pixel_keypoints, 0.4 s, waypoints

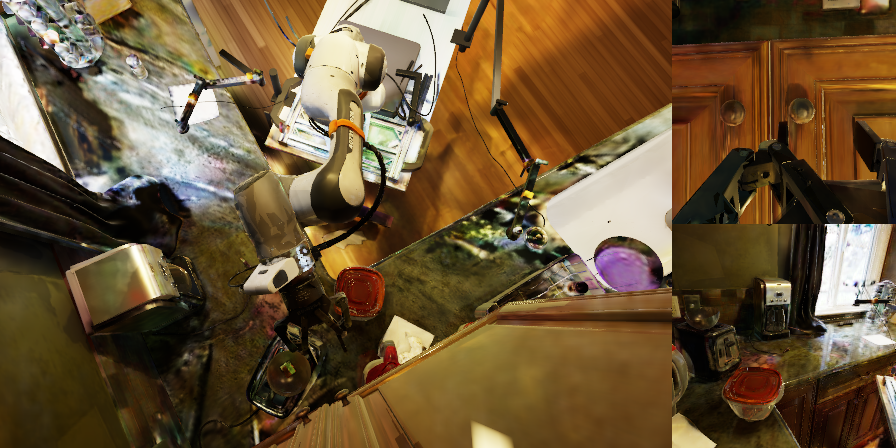R -14 237 736, 38 90 21, 91 -40 9, 52. Camera 1396, 0 -23 -97

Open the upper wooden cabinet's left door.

R480663512488757509520735509
